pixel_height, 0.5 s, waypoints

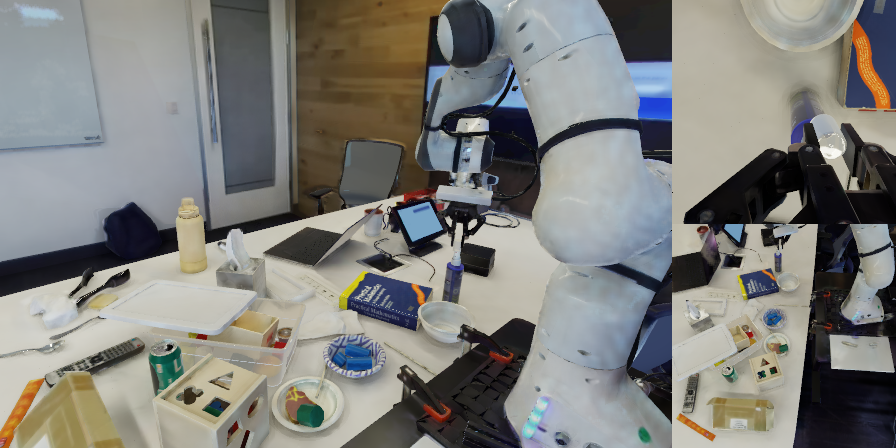R 361 422 1034, 0 100 -3, -91 1 42, 22. Camera 651, 1 34 94, 100 -3 0

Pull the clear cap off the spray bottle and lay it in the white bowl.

R455257219502500501478
